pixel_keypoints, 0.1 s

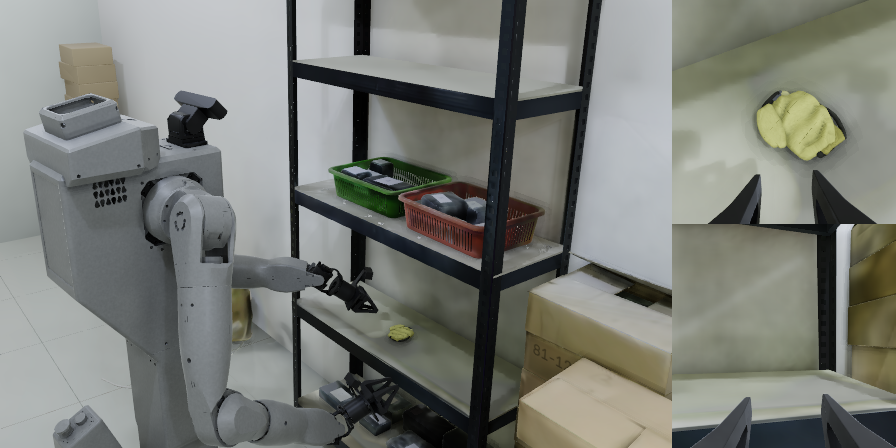R 152 439 1859, 83 -53 19, 40 31 -87, 41. L 119 268 2169, 81 50 31, 14 34 -93, 29. Base. Camera 1096, 0 -94 -34

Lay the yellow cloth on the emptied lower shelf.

R511777507541730510553750507 L505599499536631497534619501 B500500500
